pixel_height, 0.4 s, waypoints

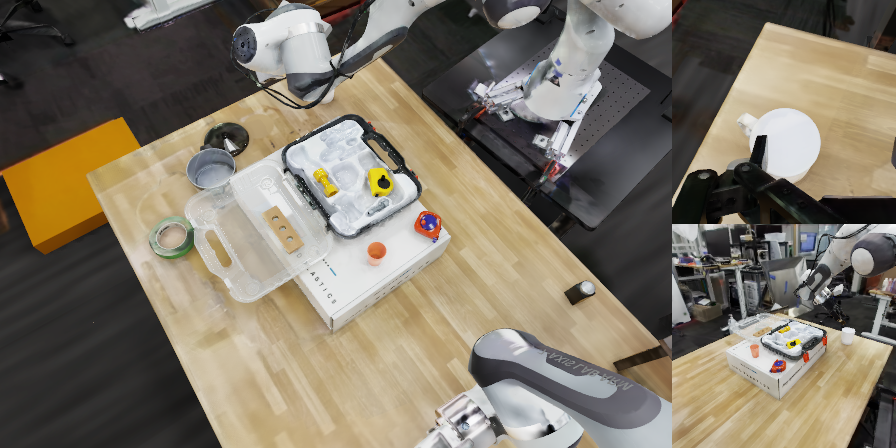R -30 873 909, 43 70 57, 80 0 -60, 89. Camera 1027, 0 89 46, 100 0 0

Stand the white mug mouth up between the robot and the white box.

R315067140501497498500
